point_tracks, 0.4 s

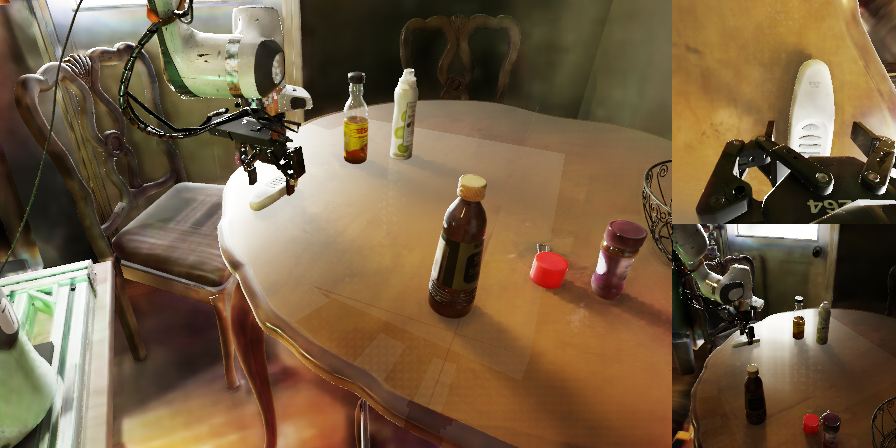R -131 -72 956, 1 83 55, -88 -25 39, 88. Camera 485, 0 -83 -55
0: (267.2, 134.2, 0.890)
1: (294.6, 195.0, 0.935)
2: (250.9, 183.2, 0.977)

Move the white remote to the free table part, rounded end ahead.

0: (267.1, 134.3, 0.890)
1: (286.2, 192.8, 0.943)
2: (258.6, 185.5, 0.969)
